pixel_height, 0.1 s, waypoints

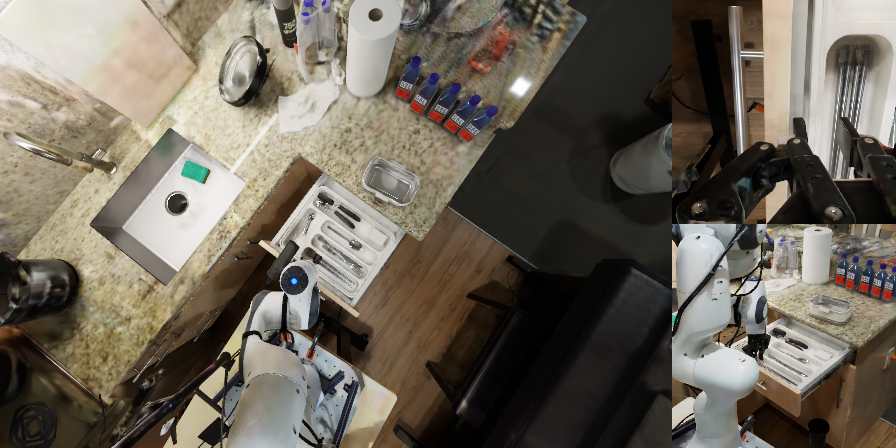R -106 972 -74, 0 100 1, 58 -1 82, 26. Camera 1082, -1 99 10, 100 1 0

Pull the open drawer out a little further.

R319248131499500500501
